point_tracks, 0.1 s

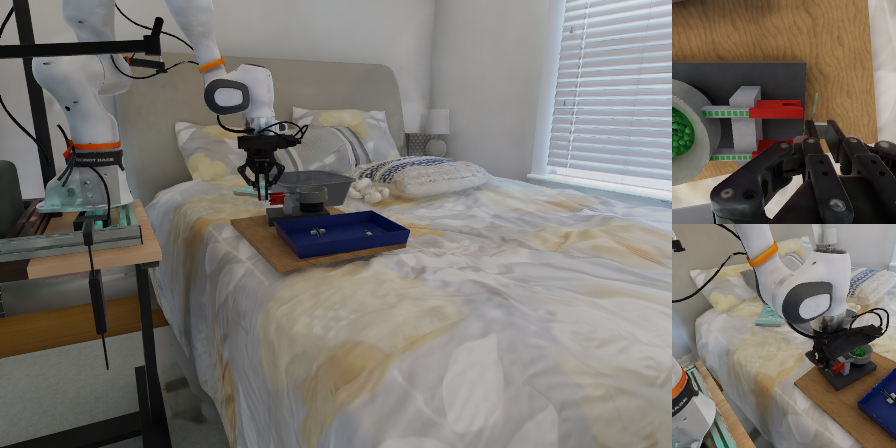R -206 -81 1239, 1 96 28, -98 7 -20, 16. Camera 344, 0 -97 -25
0: (260.4, 152.7, 1.205)
1: (269.4, 195.1, 1.243)
2: (256.5, 195.8, 1.236)

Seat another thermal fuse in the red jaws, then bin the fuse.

0: (263.1, 152.3, 1.207)
1: (269.2, 194.8, 1.243)
2: (262.0, 195.2, 1.239)
